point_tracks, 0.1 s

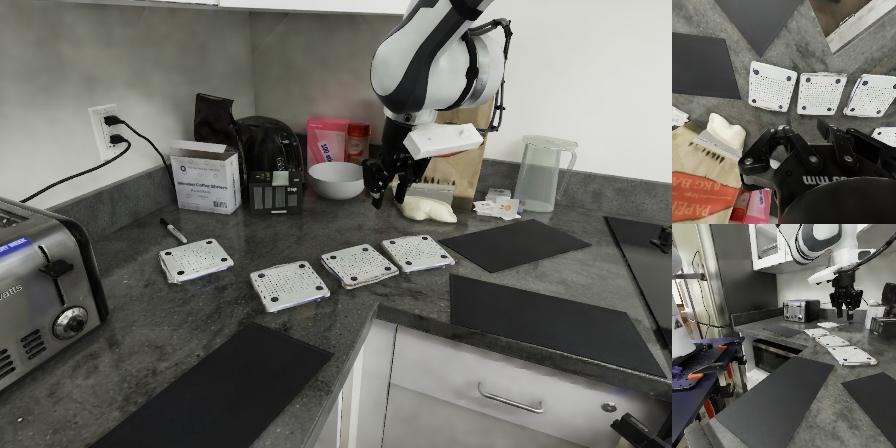R 100 -45 759, -12 79 60, -86 22 -46, 49. Camera 447, 3 -89 -46
0: (402.0, 142.6, 0.688)
1: (402.7, 196.8, 0.775)
2: (373.6, 203.8, 0.743)

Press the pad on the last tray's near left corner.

0: (391.0, 118.9, 0.667)
1: (399.8, 174.5, 0.766)
2: (350.8, 182.4, 0.721)
